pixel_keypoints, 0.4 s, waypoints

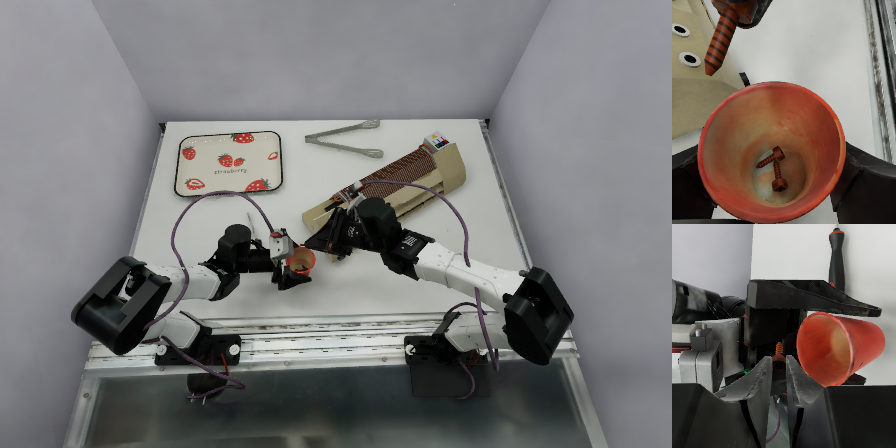R -58 42 859, -83 -14 54, 48 30 82, 11. L -77 106 943, 96 0 29, 15 85 -50, 66. Camera 958, 3 -50 -86

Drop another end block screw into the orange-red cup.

R516552528470543531475546520 L423564500471578507469547494
